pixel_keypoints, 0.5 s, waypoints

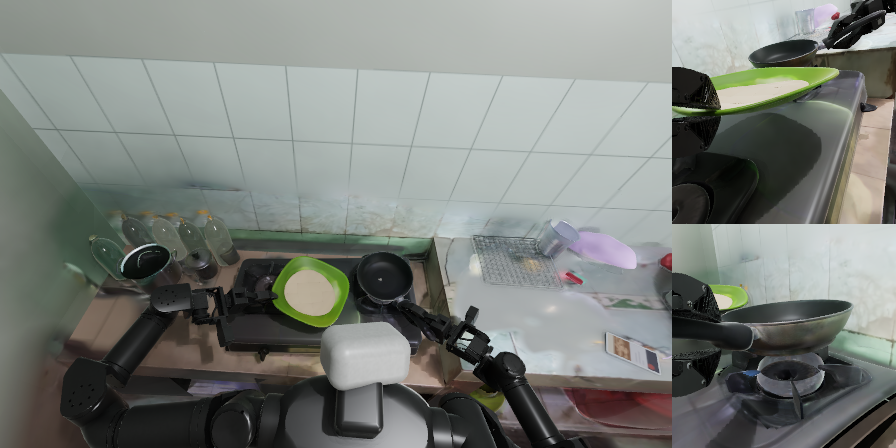R 241 301 1098, -71 -29 64, 19 80 57, 26. L -211 252 1070, 76 7 65, -56 59 58, 4. Camera 1310, 3 -64 -76

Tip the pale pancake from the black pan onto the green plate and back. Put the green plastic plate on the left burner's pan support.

R600655511568628514568634500 L406614500439611497440608503
